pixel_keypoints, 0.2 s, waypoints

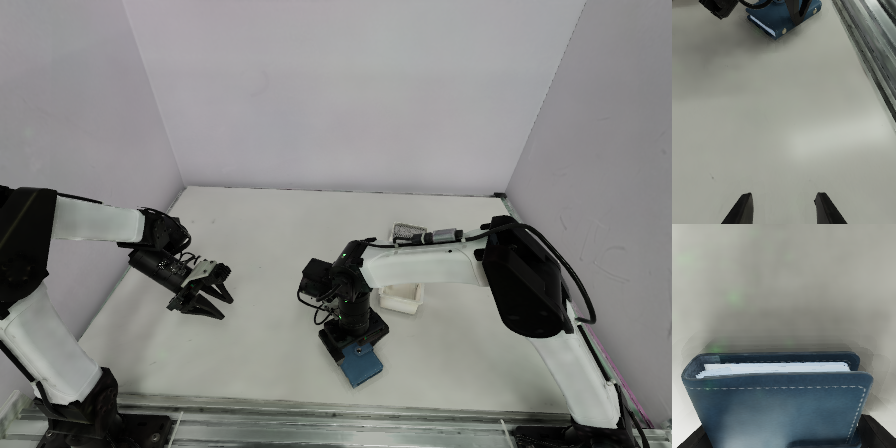R 37 263 686, 3 81 59, 86 -32 39, 78. L -236 171 687, 74 61 29, -23 63 -75, 36. Camera 664, 2 -76 -65

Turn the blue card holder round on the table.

R518632497499703499535672497 L337574500382637503393608497
